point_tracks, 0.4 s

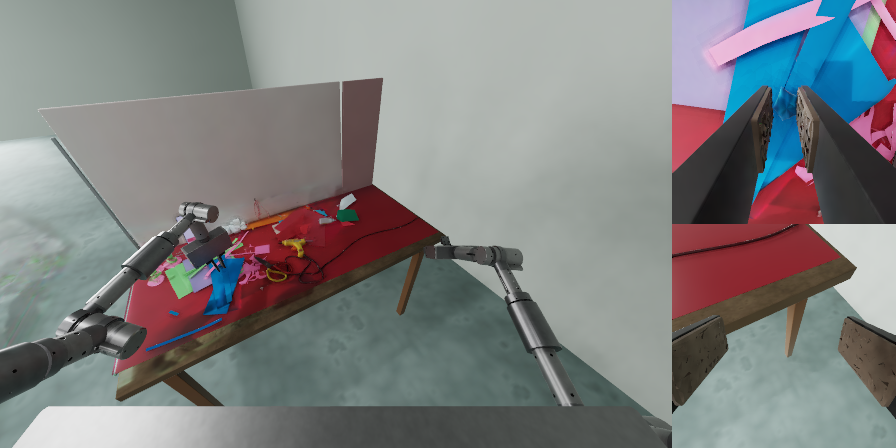R 404 106 921, 0 7 100, 100 -2 0, 78. L -467 170 917, -1 72 69, 64 -53 56, 16. Base. Camera 754, -1 -78 -63
0: (451.2, 252.0, 0.801)
1: (424.0, 250.5, 0.921)
2: (448.3, 250.1, 0.921)
10: (208.7, 246.9, 0.834)
11: (223.8, 263.6, 0.927)
12: (215.6, 269.2, 0.907)
base: (0.000, 0.000, 0.000)

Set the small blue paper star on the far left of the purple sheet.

0: (451.2, 251.9, 0.801)
1: (424.0, 250.4, 0.921)
2: (448.3, 250.1, 0.921)
10: (183.9, 243.7, 0.861)
11: (201.0, 259.1, 0.957)
12: (192.4, 263.3, 0.942)
